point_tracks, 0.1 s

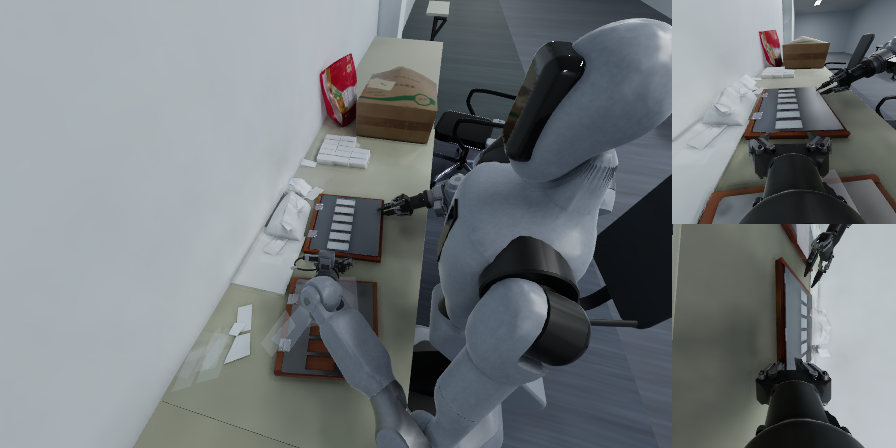R 173 -48 1206, -87 23 43, -47 -65 -60, 23. L -3 102 1060, 12 -26 96, 99 10 -10, 90. Camera 876, 0 -68 -73
0: (411.1, 203.5, 1.154)
1: (382.9, 215.3, 1.219)
2: (378.7, 207.7, 1.193)
10: (330.2, 268.1, 0.945)
11: (351.2, 255.9, 1.054)
12: (319.2, 252.2, 1.065)

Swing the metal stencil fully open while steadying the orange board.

10: (331.0, 266.8, 0.951)
11: (351.7, 254.8, 1.061)
12: (320.0, 251.2, 1.072)
